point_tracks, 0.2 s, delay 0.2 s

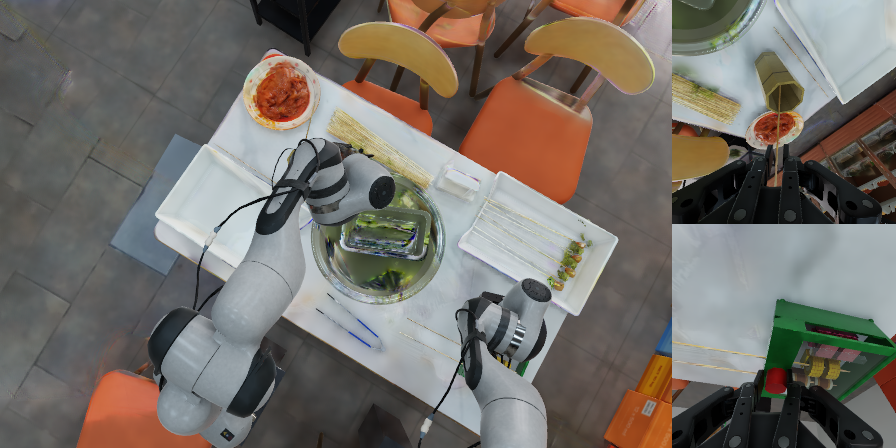R 403 358 1357, -11 60 79, 97 23 -3, 33. L -53 -199 1258, -42 -39 82, -91 23 -35, 17. Camera 1475, 0 -14 -99
0: (497.5, 334.6, 1.262)
1: (471.9, 350.8, 1.358)
2: (490.8, 355.3, 1.356)
10: (334.9, 159.4, 1.159)
11: (308.9, 147.7, 1.252)
12: (322.1, 145.1, 1.264)

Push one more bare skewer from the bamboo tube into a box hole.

0: (495.2, 335.7, 1.276)
1: (470.6, 351.8, 1.372)
2: (489.3, 355.9, 1.370)
10: (334.9, 149.9, 1.166)
11: (308.7, 138.4, 1.257)
12: (321.7, 136.1, 1.270)
